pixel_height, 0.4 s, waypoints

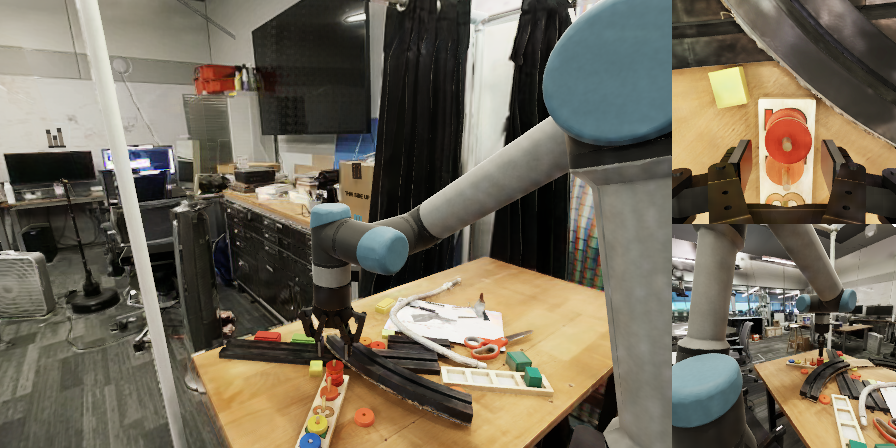R -14 433 635, 0 100 0, 97 0 -23, 45. Camera 524, -1 25 97, 100 2 0

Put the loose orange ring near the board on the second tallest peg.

R365378092500500500500
